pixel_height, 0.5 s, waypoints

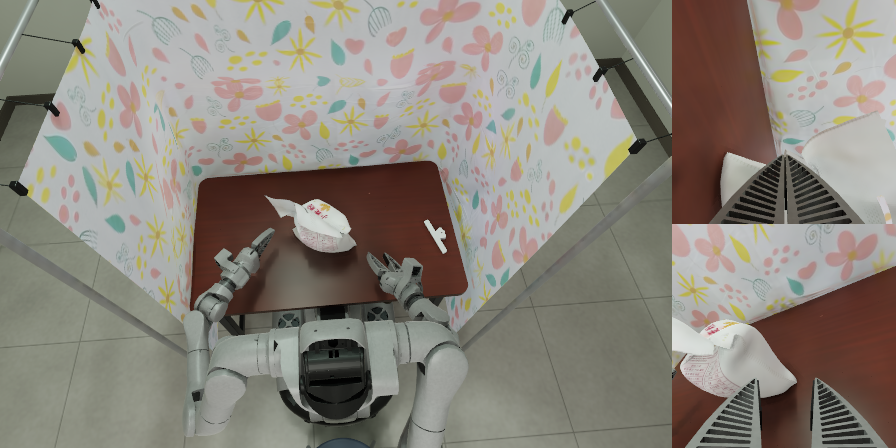R 121 1237 575, -37 46 81, 89 44 15, 54. L -253 1271 692, 48 14 87, 7 -99 12, 0. Camera 1386, -1 87 49, 100 2 0

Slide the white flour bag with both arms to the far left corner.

R372258139494501517490 L273232088500501500500
